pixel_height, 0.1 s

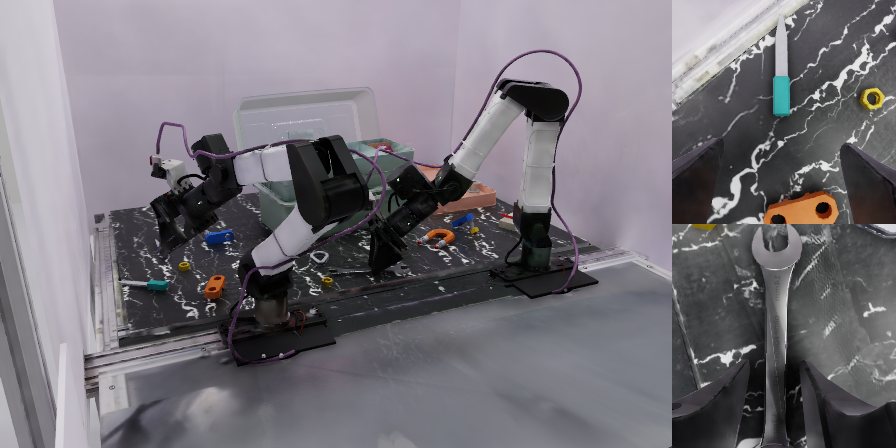R 82 564 1176, -75 65 -8, -11 0 99, 36. L -328 465 1081, -78 57 24, 30 1 95, 81. Camera 583, 0 37 93, 100 0 0

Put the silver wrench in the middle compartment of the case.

R371265017500501501501 L175241118500500500499
